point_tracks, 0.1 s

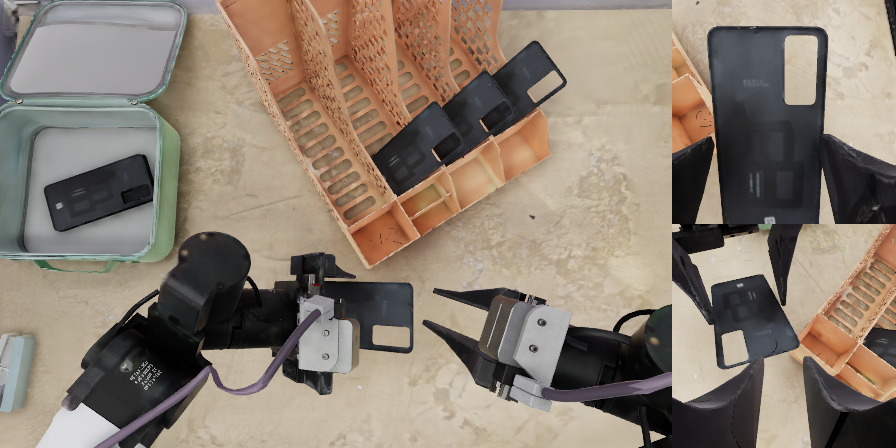R 101 85 456, -87 -28 40, 33 -94 5, 29. L 15 104 528, 91 7 41, -2 99 -14, 76. Camera 713, -2 -13 -99
0: (566.9, 357.5, 0.408)
1: (429.7, 333.2, 0.455)
2: (445.0, 286.6, 0.457)
10: (245.9, 315.8, 0.478)
11: (348.5, 357.6, 0.521)
12: (349.5, 272.8, 0.534)

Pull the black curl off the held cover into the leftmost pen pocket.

0: (540.9, 346.1, 0.420)
1: (409.9, 329.0, 0.469)
2: (421.8, 283.2, 0.469)
10: (245.9, 315.8, 0.478)
11: (348.6, 350.5, 0.522)
12: (349.5, 279.6, 0.533)
